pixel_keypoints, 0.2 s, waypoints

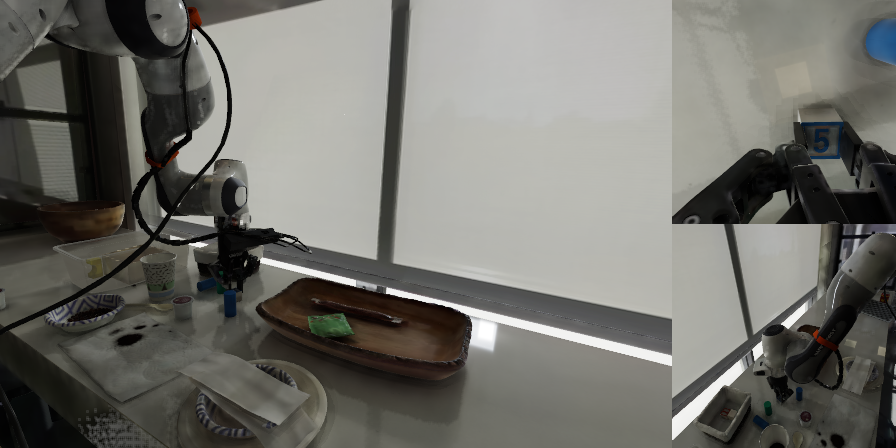R -277 180 897, -3 98 21, -70 12 -70, 29. Camera 407, 3 -98 -21

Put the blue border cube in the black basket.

R398535502403597491396599514
